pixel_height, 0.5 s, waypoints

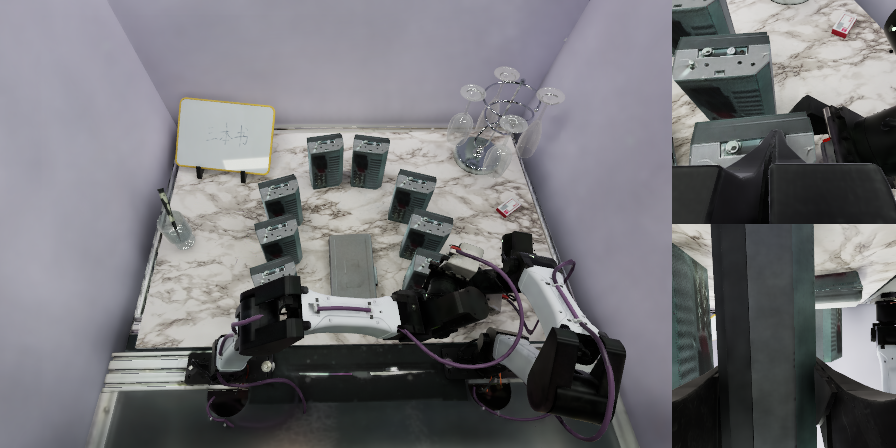R 250 840 333, -68 71 20, -29 -1 -96, 59. L 251 755 334, 37 23 90, 93 -1 -38, 0. Camera 940, 1 87 50, 100 -1 0

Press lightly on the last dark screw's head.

R437278100500500500489 L445265180499501503500
